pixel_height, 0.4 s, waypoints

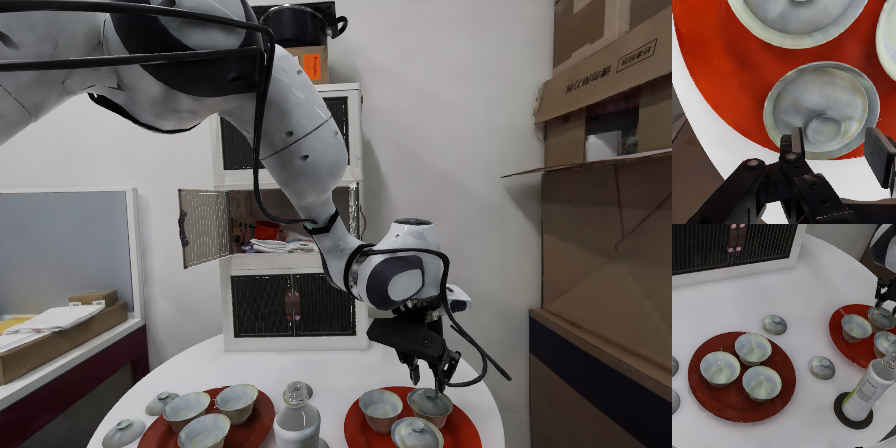R 173 367 565, 13 98 16, -74 -1 67, 45. Camera 459, 0 6 100, 100 4 0

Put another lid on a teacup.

R336391114489559516499
